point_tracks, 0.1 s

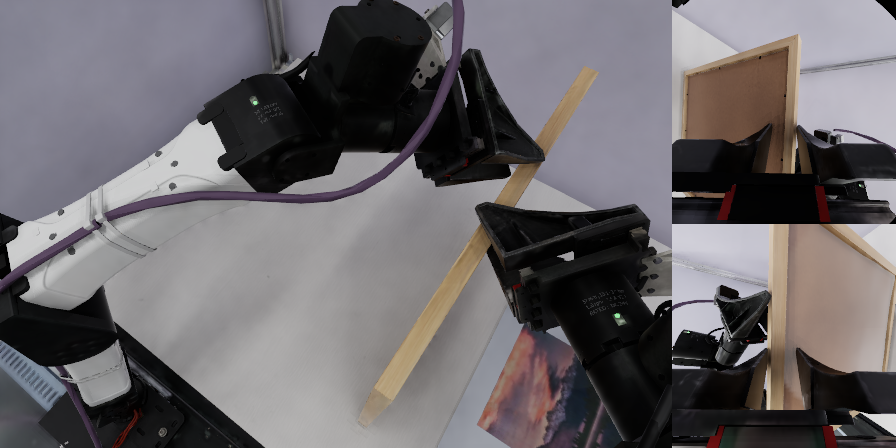R 152 4 401, -11 -70 71, 37 63 68, 45. L 176 -68 432, 92 -7 39, 36 -23 -90, 42. Camera 756, 0 -45 -89
0: (560.0, 343.6, 0.316)
1: (494.6, 205.5, 0.379)
2: (502.8, 249.2, 0.423)
10: (409.9, 158.0, 0.385)
11: (536.0, 144.5, 0.404)
12: (490.5, 167.5, 0.460)

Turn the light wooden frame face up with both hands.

0: (525.8, 321.0, 0.324)
1: (468.6, 192.5, 0.391)
2: (479.6, 236.4, 0.432)
10: (390.5, 148.2, 0.402)
11: (515.8, 139.7, 0.415)
12: (475.6, 162.5, 0.472)
